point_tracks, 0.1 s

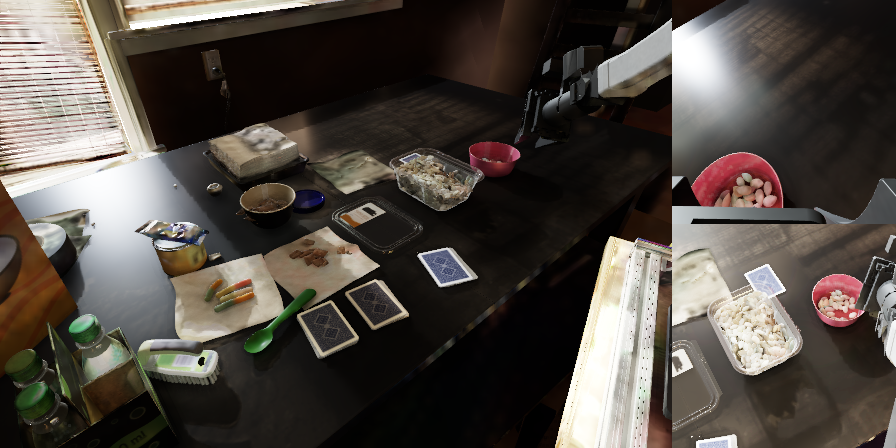R 454 -192 916, -6 0 100, 98 17 6, 49. Camera 480, -4 -81 -59
0: (560.7, 130.3, 0.796)
1: (514.4, 140.0, 0.914)
2: (542.4, 145.2, 0.918)

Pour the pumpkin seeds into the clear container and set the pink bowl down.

0: (551.3, 136.9, 0.827)
1: (506.5, 145.6, 0.944)
2: (533.7, 150.3, 0.950)
